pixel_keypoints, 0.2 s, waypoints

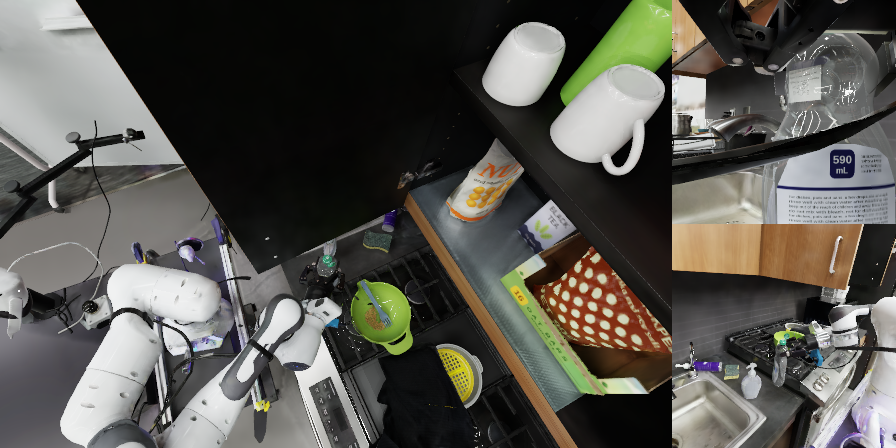R -25 123 1073, 22 -70 68, 97 21 -10, 62. Camera 1357, 0 -45 -89

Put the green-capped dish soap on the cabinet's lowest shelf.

R483601487486552485499556489
